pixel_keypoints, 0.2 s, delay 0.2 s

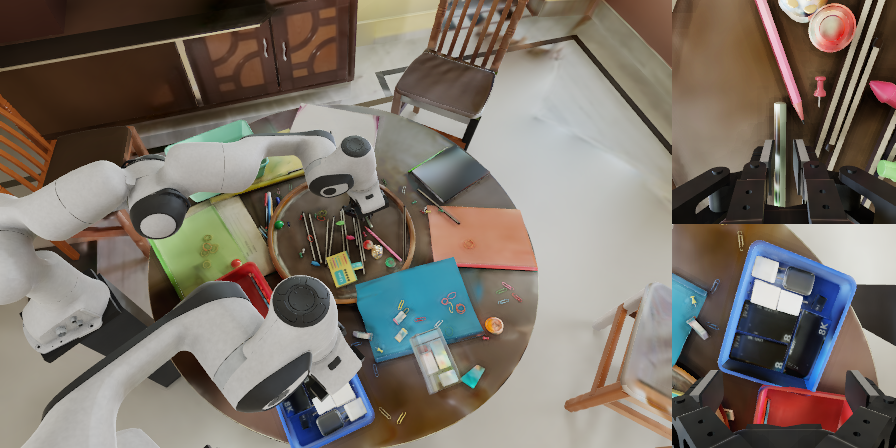R -42 260 782, 0 51 86, -73 59 -36, 85. L 90 -29 1265, 13 47 87, -92 38 -6, 15. Camera 1122, 0 -51 -86

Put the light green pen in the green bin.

L526456508526489508534485508
